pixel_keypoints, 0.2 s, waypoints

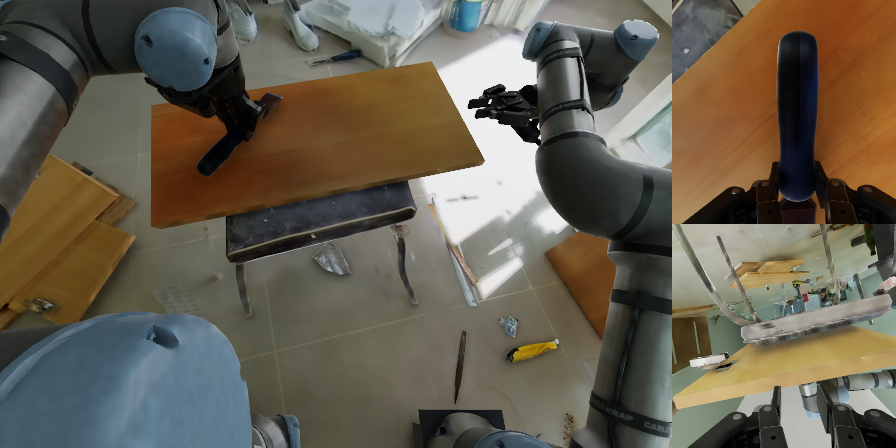R 314 -256 759, -98 15 -9, 17 76 -63, 36. L -186 -179 658, -2 45 89, -89 -41 19, 34. Camera 1027, 1 -45 -89

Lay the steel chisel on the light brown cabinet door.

R690319499634318503646340498 L390299530402369521410374530
